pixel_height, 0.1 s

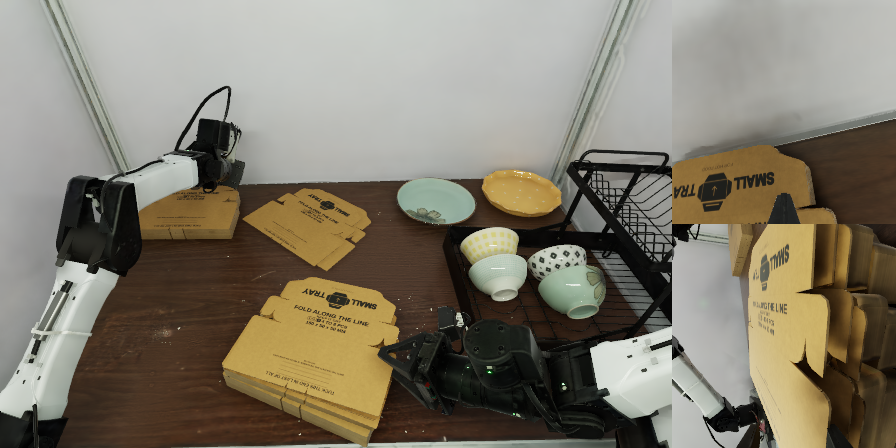R 71 546 328, -76 43 49, 41 90 -14, 39. L -289 557 874, -10 56 82, 94 32 -10, 0. Camera 654, -1 65 76, 100 2 0

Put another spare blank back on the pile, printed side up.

R395369087490500474501 L226170099501500500500
